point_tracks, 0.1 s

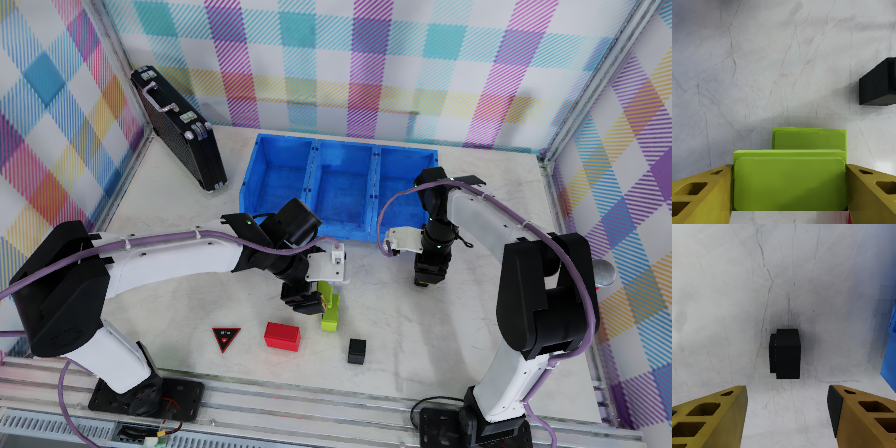R 195 90 864, -1 57 82, 17 -81 56, 48. L -25 129 800, 52 49 70, -6 84 -55, 63. Camera 833, 2 -57 -82
0: (439.3, 235.1, 0.766)
1: (426.3, 280.0, 0.845)
2: (427.6, 252.4, 0.884)
10: (286.7, 263.6, 0.716)
11: (321.5, 309.2, 0.777)
12: (324.6, 270.5, 0.823)

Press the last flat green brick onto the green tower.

0: (439.5, 235.1, 0.764)
1: (426.1, 279.5, 0.844)
2: (427.6, 252.2, 0.881)
10: (286.3, 269.3, 0.714)
11: (320.7, 314.3, 0.774)
12: (324.5, 278.9, 0.817)
